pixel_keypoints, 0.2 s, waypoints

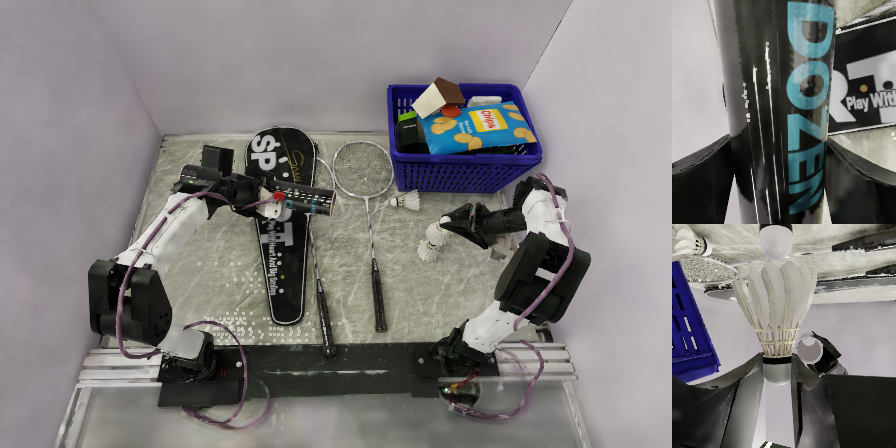R 280 -2 919, -65 19 73, -33 80 -50, 20. L -182 -84 935, 59 -4 80, -17 97 18, 65. Camera 949, 2 -52 -85

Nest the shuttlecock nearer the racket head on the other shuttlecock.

R654484519609496510608505520 L390448500428463496430438504
